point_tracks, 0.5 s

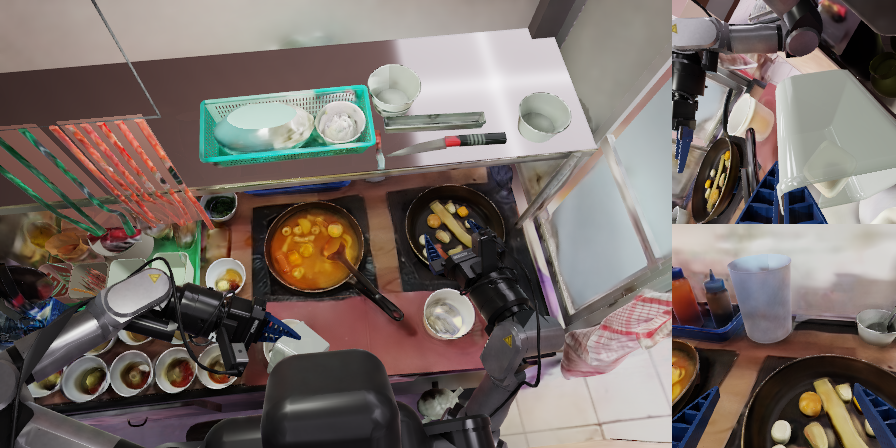R 247 18 1022, -35 -68 65, 93 -31 18, 101. L -82 220 912, 91 34 24, -41 80 43, 3. Camera 1089, -2 -41 -91
0: (479.3, 273.1, 0.943)
1: (424.2, 240.9, 1.011)
2: (473.8, 223.5, 1.032)
10: (234.2, 319.4, 0.883)
11: (291.5, 341.1, 0.917)
12: (295.9, 332.9, 0.907)

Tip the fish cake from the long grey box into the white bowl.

10: (225.5, 322.1, 0.905)
11: (285.5, 337.4, 0.926)
12: (287.6, 329.1, 0.917)
